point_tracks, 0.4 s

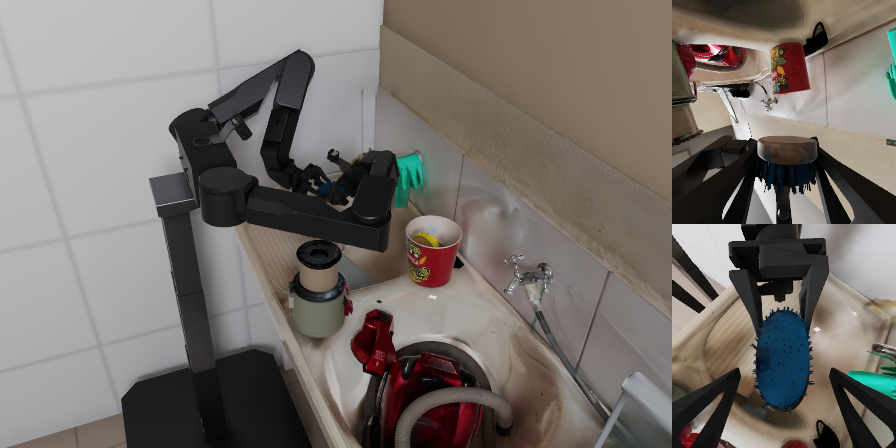R 18 -95 1738, -43 38 82, 56 -60 57, 99. L -29 -97 1778, 86 44 -26, 50 -61 61, 56. Camera 1393, 0 -83 -56
0: (361.1, 173.2, 1.640)
1: (330.7, 203.3, 1.704)
2: (353.1, 180.3, 1.772)
10: (292.8, 175.2, 1.809)
11: (332.7, 184.6, 1.801)
12: (319.8, 199.2, 1.755)

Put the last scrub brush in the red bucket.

0: (360.4, 174.7, 1.645)
1: (334.9, 199.1, 1.723)
2: (346.9, 187.0, 1.760)
10: (292.7, 175.3, 1.809)
11: (329.2, 188.5, 1.788)
12: (323.2, 195.3, 1.767)
